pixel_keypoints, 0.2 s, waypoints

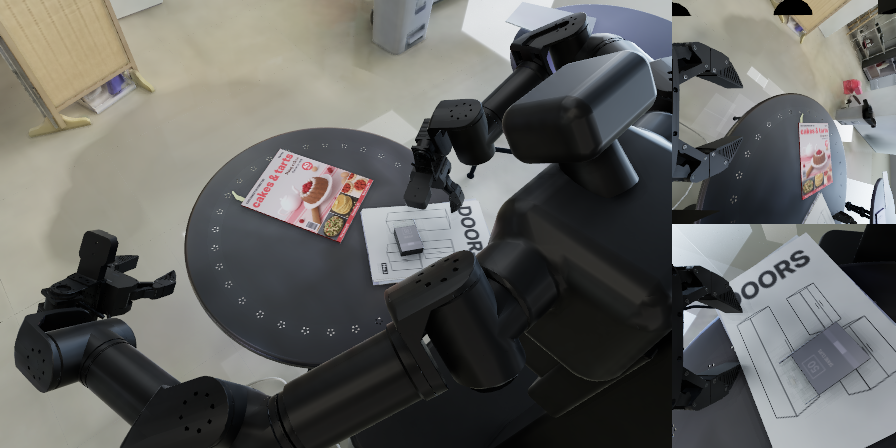R 256 -48 1211, 28 50 82, -87 -22 43, 78. L -366 91 962, 16 -16 97, 93 36 -9, 76. Camera 981, 0 -57 -82

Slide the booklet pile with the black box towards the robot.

R596433497620480498585468496 L283593500340579500299555500
